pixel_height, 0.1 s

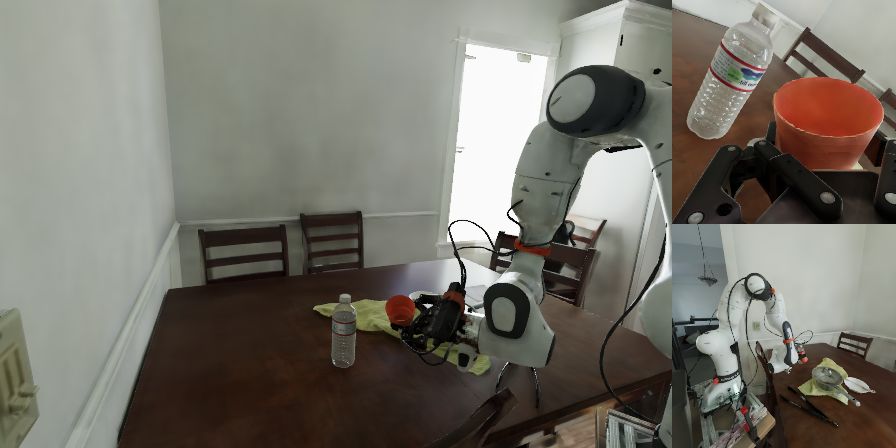R 178 412 806, -77 12 63, 48 -54 69, 70. Camera 556, 1 21 98, 100 -3 0

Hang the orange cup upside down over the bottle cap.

R395303174529498490461
